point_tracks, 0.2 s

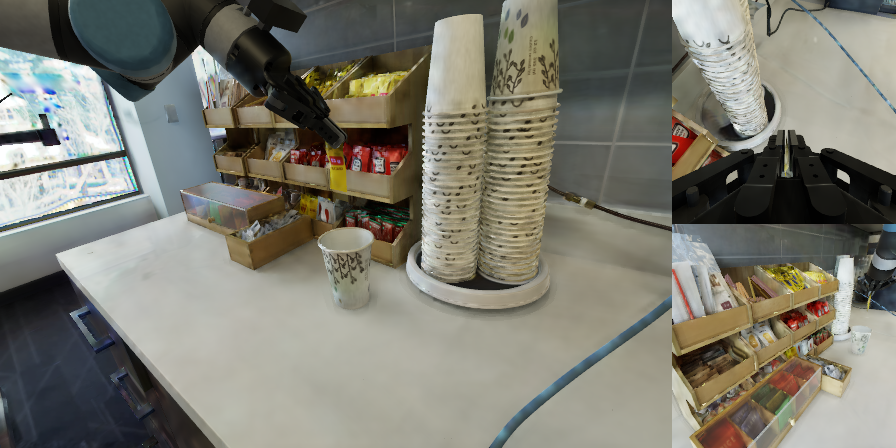R -6 -122 440, 72 69 3, -33 38 -86, 4. Camera 327, -10 -92 -38
0: (266.7, 70.2, 0.436)
1: (334.4, 132.0, 0.450)
2: (328.3, 134.5, 0.430)

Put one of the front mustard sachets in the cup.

0: (257.9, 75.1, 0.427)
1: (328.4, 136.6, 0.442)
2: (323.7, 138.9, 0.425)
